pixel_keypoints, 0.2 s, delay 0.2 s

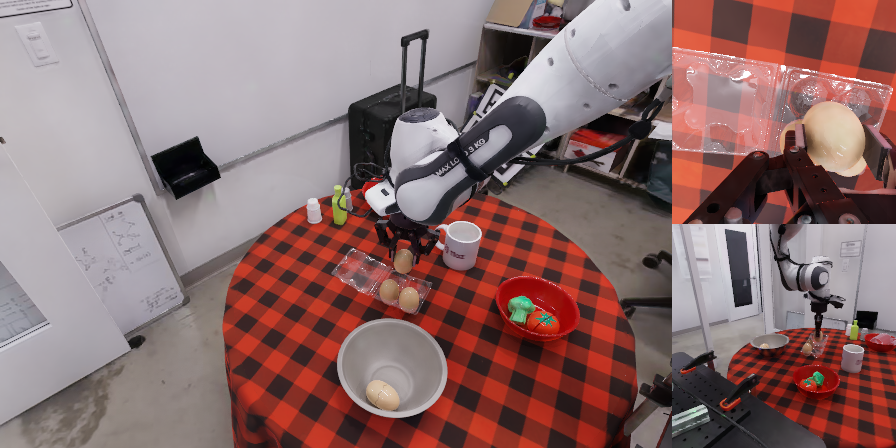R 152 78 900, 3 77 64, 93 21 -30, 45. Camera 743, -5 -78 -63

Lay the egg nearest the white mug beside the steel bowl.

R575487485567550478577553491
